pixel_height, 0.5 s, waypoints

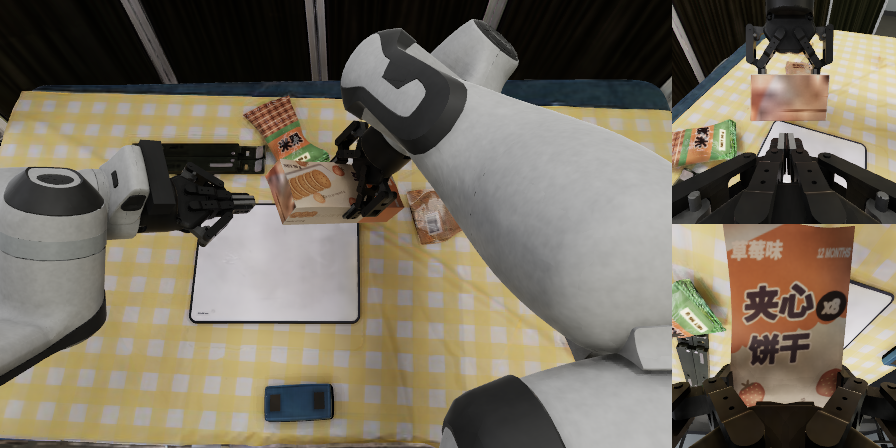R -6 705 339, -55 82 -18, 31 -1 -95, 76. L -154 652 296, 77 58 26, 32 0 -95, 1. Camera 858, -2 93 37, 100 2 0

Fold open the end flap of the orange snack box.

R341191154500499500460 L256206196500500500499
